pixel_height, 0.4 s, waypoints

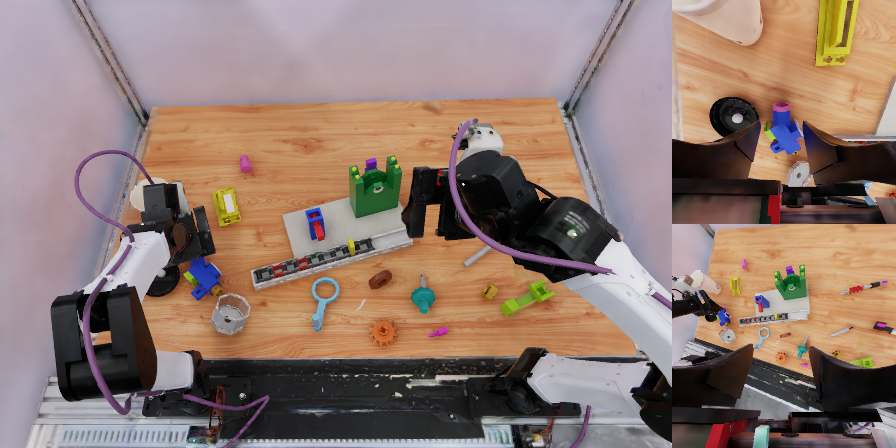R 128 636 399, -33 59 74, 94 26 21, 86. L -343 891 468, -13 86 49, 96 -2 29, 66. Camera 955, -3 86 51, 100 4 0

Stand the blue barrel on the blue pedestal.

R434212320 L195255041500500501483
